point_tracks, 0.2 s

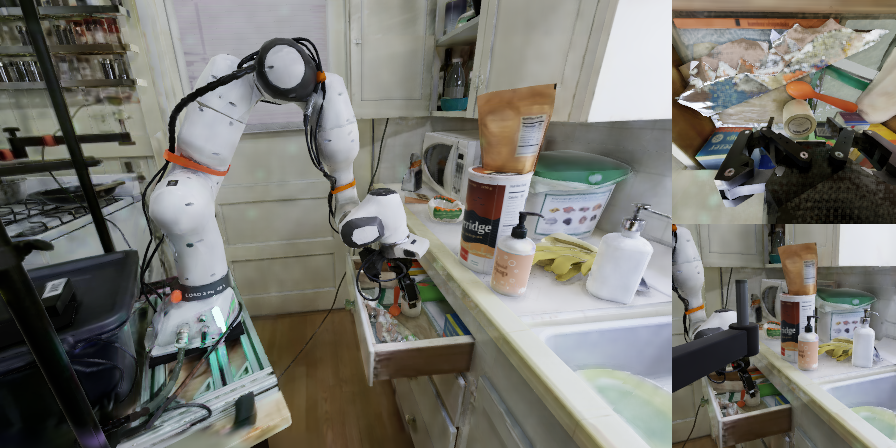R 215 220 853, 29 88 37, -8 -37 93, 84. Camera 385, -4 -93 -37
0: (399.7, 264.7, 0.809)
1: (414.1, 309.2, 0.805)
2: (403.0, 288.0, 0.902)

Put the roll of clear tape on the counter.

0: (401.5, 267.9, 0.813)
1: (415.8, 312.2, 0.810)
2: (404.7, 290.8, 0.907)
